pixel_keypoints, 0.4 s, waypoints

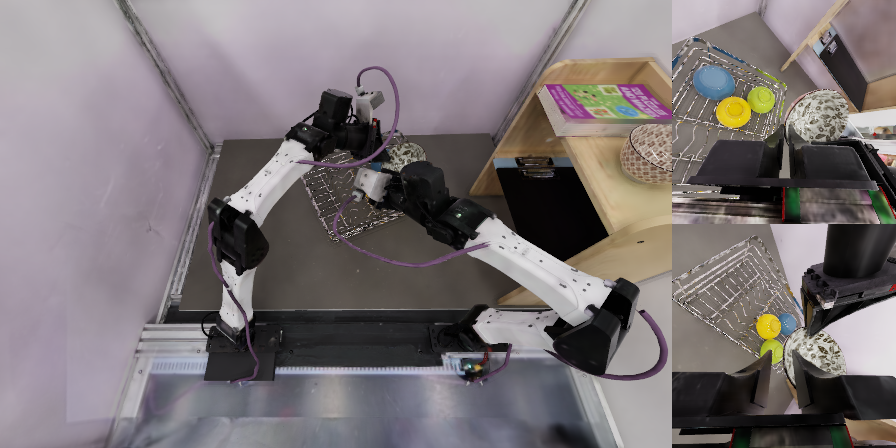R 131 -100 712, -42 -44 79, 32 -89 -32, 32. L 132 -178 742, 87 -7 49, 48 35 -81, 5. Camera 854, -4 -49 -87

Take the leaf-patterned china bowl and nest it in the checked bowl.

R582465507546456506555422504 L511395500552399504548397496
